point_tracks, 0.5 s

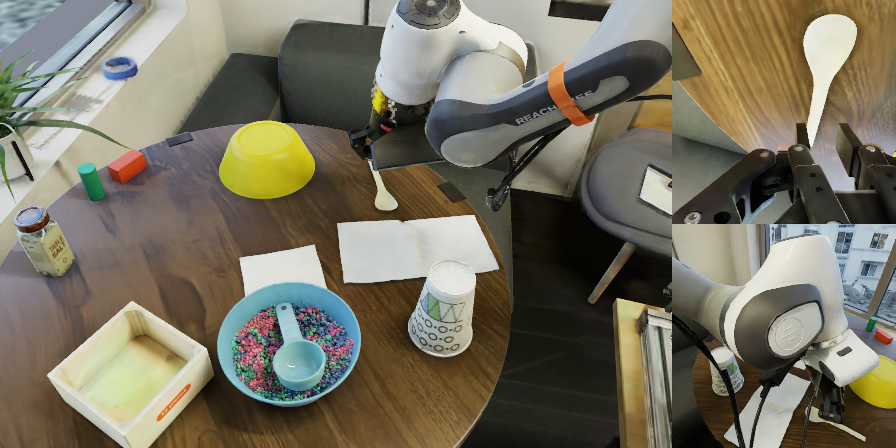R 80 -108 940, -7 40 91, -98 14 -14, 27. Camera 651, 0 -71 -71
0: (395.6, 119.2, 0.830)
1: (397.2, 158.3, 0.943)
2: (370.4, 161.8, 0.937)

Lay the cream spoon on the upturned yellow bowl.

0: (391.5, 144.8, 0.860)
1: (393.9, 179.9, 0.973)
2: (367.3, 183.0, 0.967)
